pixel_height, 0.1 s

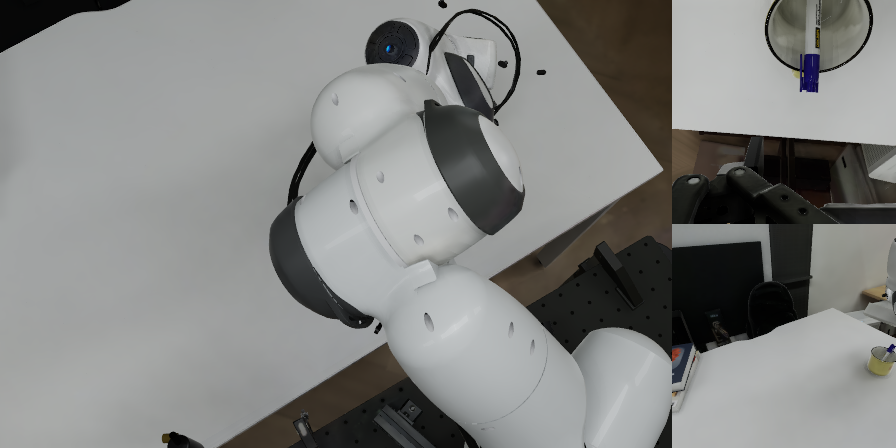R 197 1243 573, 38 87 30, -62 0 78, 88. Camera 1453, 0 96 26, 100 0 0

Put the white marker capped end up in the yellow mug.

R465076211500501500501
